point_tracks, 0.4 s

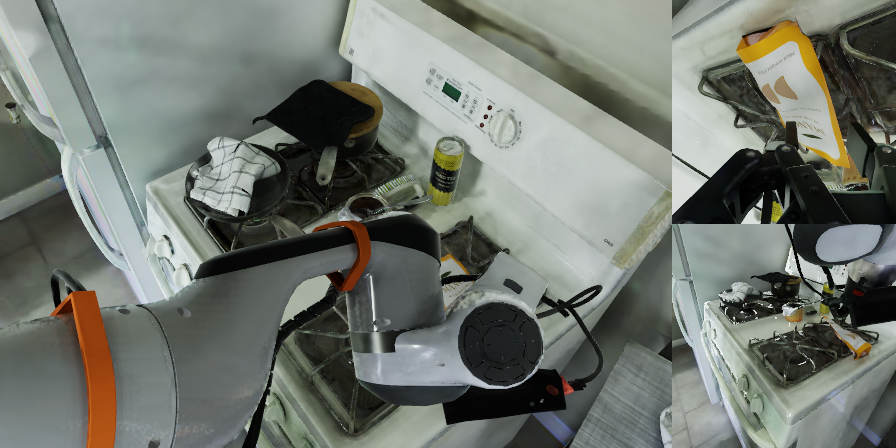R 191 138 782, 16 11 98, -97 17 14, 38. Camera 863, 0 -64 -77
0: (475.9, 326.1, 0.664)
1: (489.0, 317.2, 0.778)
2: (448.1, 323.2, 0.786)

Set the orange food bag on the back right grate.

0: (425.5, 340.9, 0.703)
1: (465.1, 323.3, 0.801)
2: (429.4, 336.3, 0.822)
